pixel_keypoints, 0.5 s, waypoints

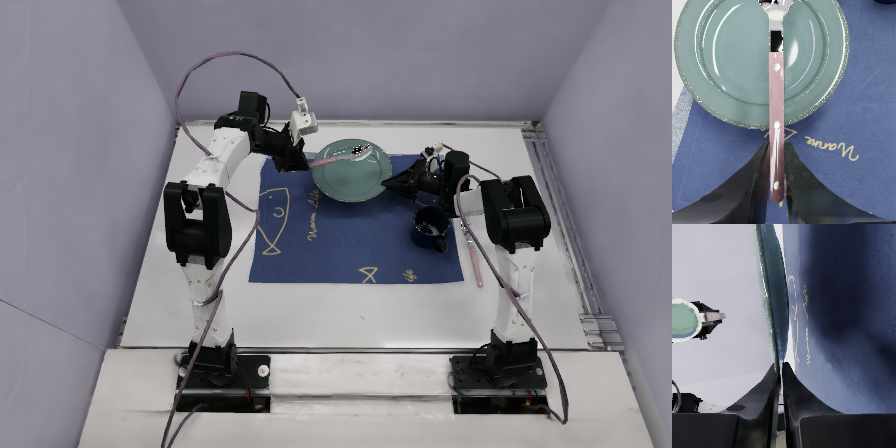R 138 -112 1093, -88 -28 39, 18 57 80, 4. L -78 -152 1014, 80 11 59, 26 82 -51, 12. Camera 960, 0 -51 -86

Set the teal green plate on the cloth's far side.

R597461522553449518554455512 L426395500470414503469406497
